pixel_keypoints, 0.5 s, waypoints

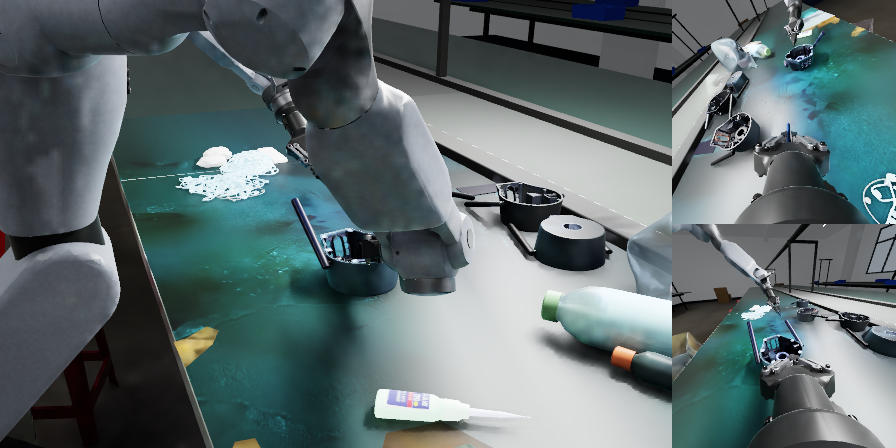R 73 40 1100, -9 7 99, 100 -3 9, 0. L -16 -84 1499, 45 85 -27, -89 42 -16, 8. Camera 509, 0 -93 -36

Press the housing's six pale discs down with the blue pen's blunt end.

R560546506541549505554549505 L464350456491425460499416452
